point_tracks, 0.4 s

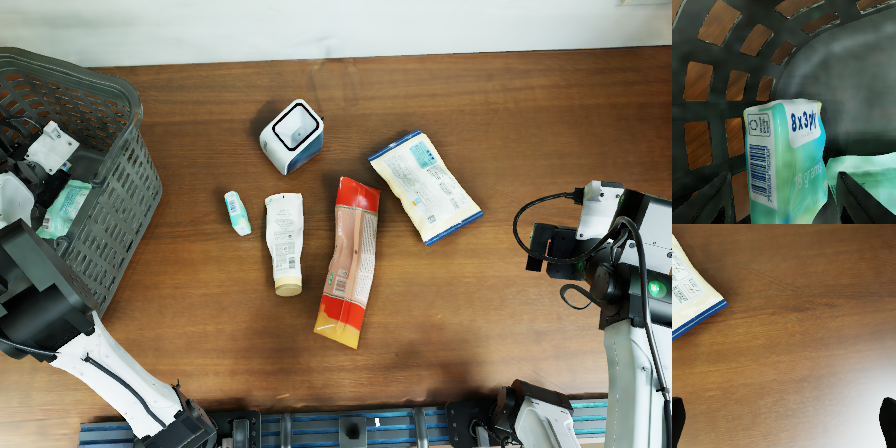R 343 26 747, 10 -21 97, 99 10 -8, 97. L -535 -97 930, -25 -20 95, 77 55 32, 52. Camera 919, 0 -36 -93
0: (602.2, 265.0, 0.630)
1: (528.5, 237.5, 0.751)
2: (610.0, 245.4, 0.742)
10: (22.4, 178.6, 0.817)
11: (63.0, 182.2, 0.942)
12: (25.5, 159.4, 0.919)

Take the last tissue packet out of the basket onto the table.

0: (602.2, 264.7, 0.630)
1: (528.3, 237.3, 0.752)
2: (609.8, 245.3, 0.742)
10: (29.6, 185.2, 0.835)
11: (67.7, 189.7, 0.960)
12: (30.7, 167.8, 0.937)
